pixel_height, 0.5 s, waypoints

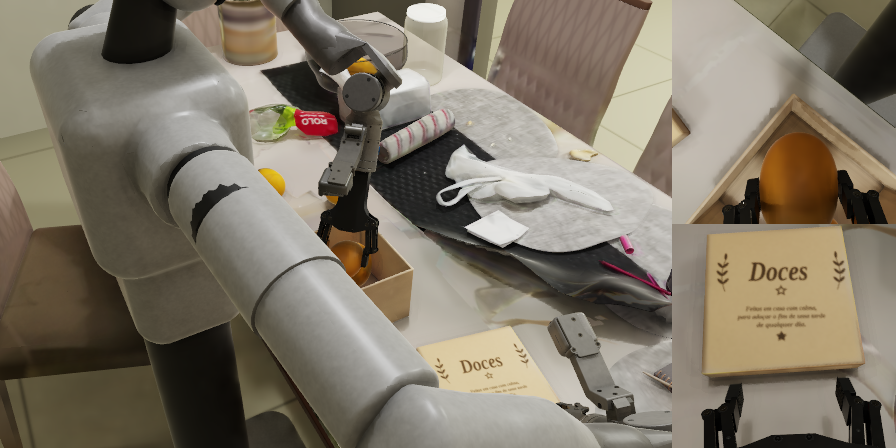R 263 746 519, -18 71 68, 97 0 26, 72. L 12 691 781, -14 87 -48, -96 0 28, 59. Camera 830, 0 63 78, 100 0 0

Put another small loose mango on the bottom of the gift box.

R534416084500500500501 L341292069501501500484
